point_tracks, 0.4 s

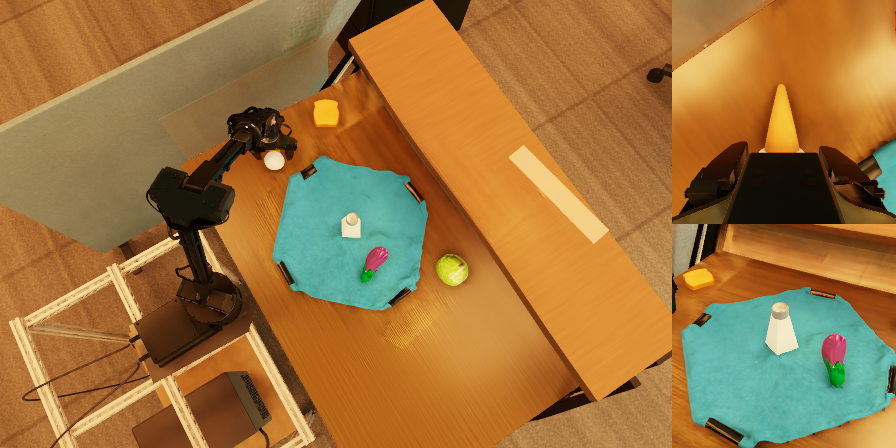R -129 -148 1033, -1 25 97, 100 -1 1, 55. Camera 986, 0 -28 -96
0: (266.8, 127.8, 0.917)
1: (256.2, 153.4, 1.032)
2: (292.3, 153.1, 1.033)

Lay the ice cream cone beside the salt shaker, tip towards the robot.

0: (267.8, 133.3, 0.933)
1: (266.6, 158.8, 1.048)
2: (282.3, 158.6, 1.049)
